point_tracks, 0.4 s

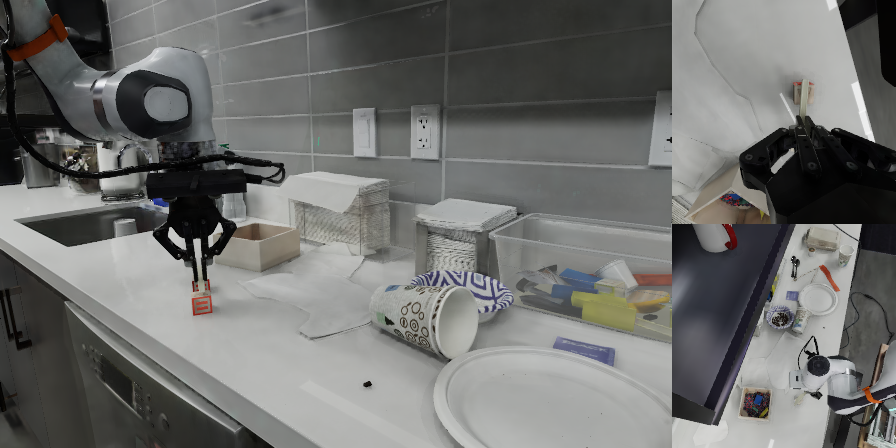R -225 82 742, 3 97 23, -95 10 -30, 10. Camera 288, -3 -97 -22
0: (192.9, 202.3, 0.715)
1: (209.7, 272.4, 0.747)
2: (190.8, 274.8, 0.738)

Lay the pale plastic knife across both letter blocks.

0: (191.7, 202.0, 0.711)
1: (205.2, 273.0, 0.741)
2: (192.5, 274.6, 0.735)
